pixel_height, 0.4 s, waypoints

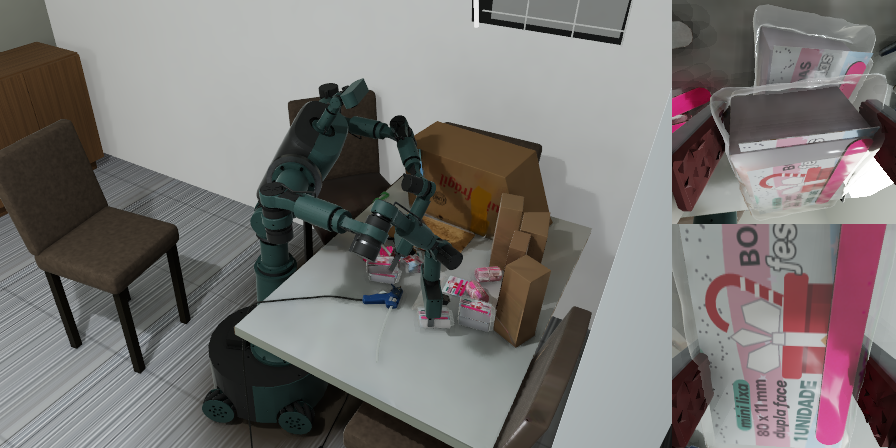R 281 1239 1320, 5 100 5, 0 5 -100, 47. L 185 1218 1552, -39 90 -21, -5 -24 -97, 57. Base. Head -8 63. Camera 1271, 0 56 83, 100 0 0

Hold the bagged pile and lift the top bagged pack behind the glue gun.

R430317026500500500489 L392263053500500500489 B500500500 E500499
